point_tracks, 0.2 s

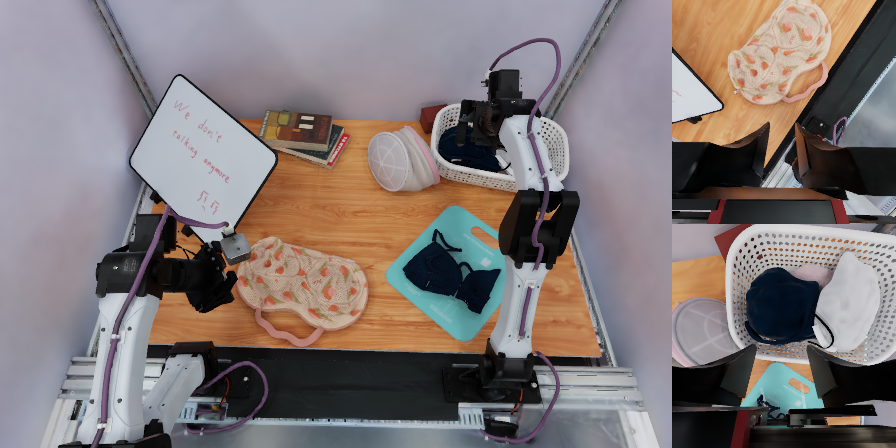R 358 -207 1056, 9 -12 99, 99 13 -8, 83. L -213 126 818, 56 13 82, 50 74 -46, 36. Camera 955, -1 -51 -86
0: (491.3, 137.9, 0.937)
1: (457.5, 139.6, 1.060)
2: (499.0, 144.1, 1.052)
10: (172.3, 288.5, 0.720)
11: (232.2, 300.5, 0.805)
12: (221.2, 277.1, 0.831)

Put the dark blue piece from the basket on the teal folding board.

0: (491.5, 135.2, 0.939)
1: (459.9, 135.1, 1.062)
2: (502.0, 140.8, 1.051)
10: (172.4, 288.4, 0.721)
11: (232.3, 300.7, 0.805)
12: (221.1, 276.8, 0.832)
